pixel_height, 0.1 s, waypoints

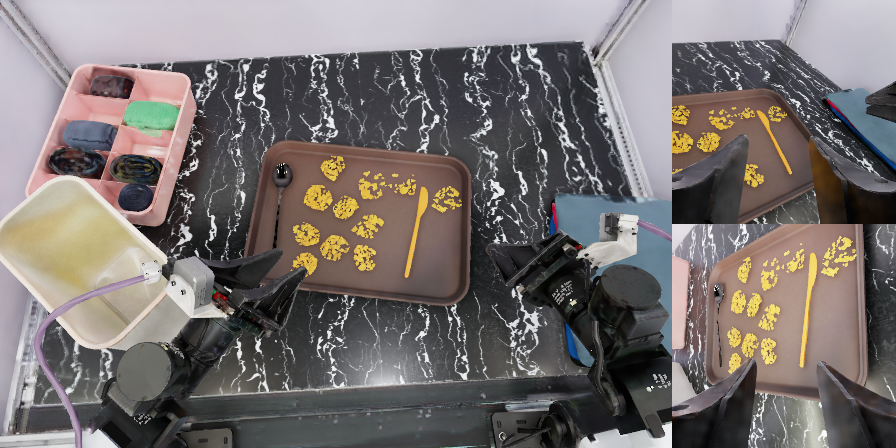R 242 674 223, -29 41 87, 74 67 -7, 44. L -73 598 185, 60 -14 79, 72 -34 -61, 44. Camera 856, -1 93 37, 100 1 0

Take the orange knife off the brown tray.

R470229153472498467491 L284224198458478535484
